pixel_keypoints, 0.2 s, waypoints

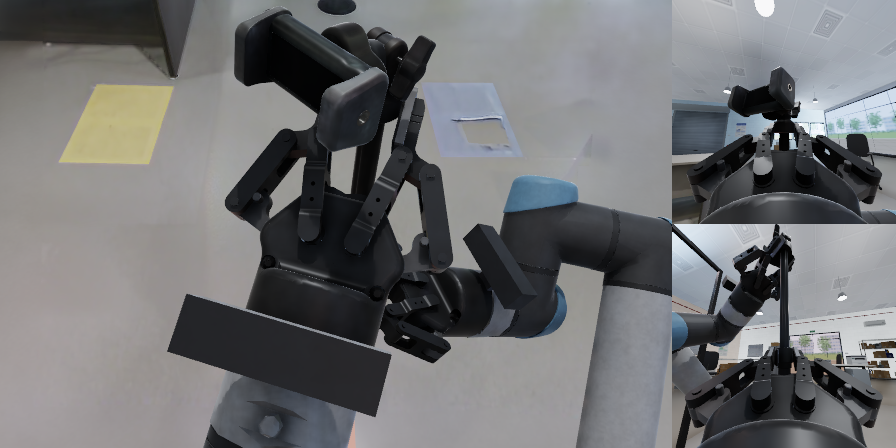R 18 67 479, -81 -13 -57, -30 -74 60, 27. L 22 -67 310, 28 -95 17, 96 26 -13, 32. Camera 1242, 4 -64 -76

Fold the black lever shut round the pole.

R607615500534667474505552524 L481621499611360489466309508
